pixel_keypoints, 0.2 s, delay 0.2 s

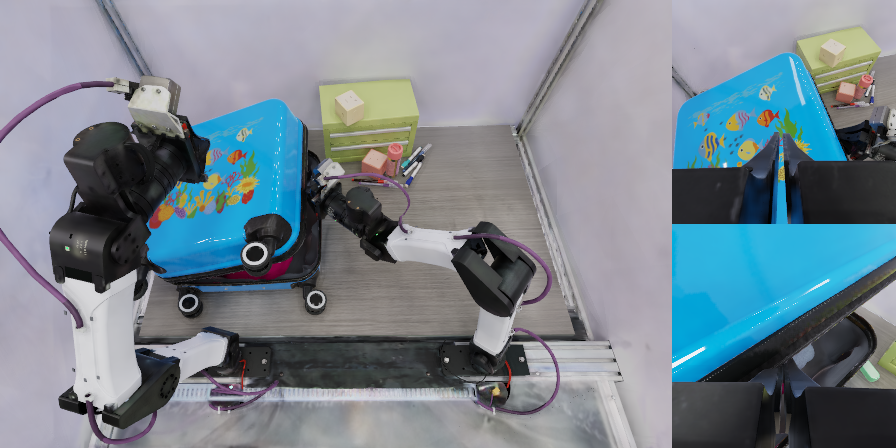R -79 -82 890, -76 -55 34, 65 -67 35, 0. L -218 -136 602, 21 -74 64, 98 17 -12, 0. Camera 951, -4 -50 -87

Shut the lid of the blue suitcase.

R509508554471472554476465554 L329476521369406530358406531
